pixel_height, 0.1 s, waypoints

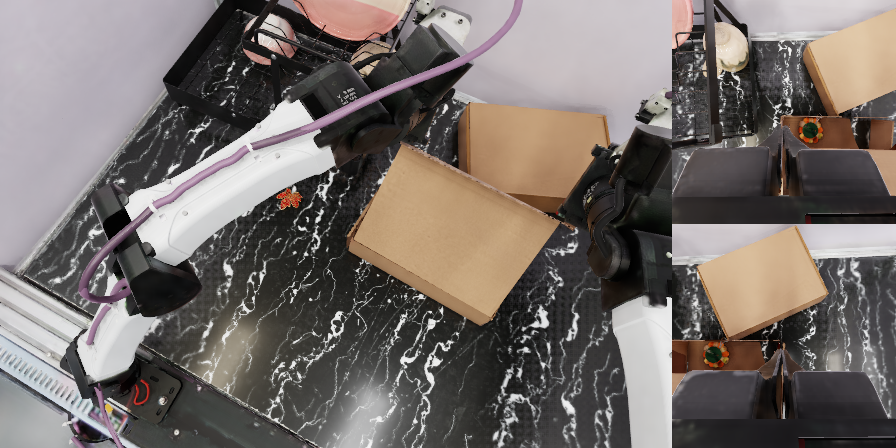R 331 530 240, 38 63 67, 87 -1 -49, 1. L 107 525 368, 37 63 68, 88 -1 -47, 1. Camera 750, -1 94 35, 100 1 0

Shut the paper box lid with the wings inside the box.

R574197172496501500499 L416121176498501502499
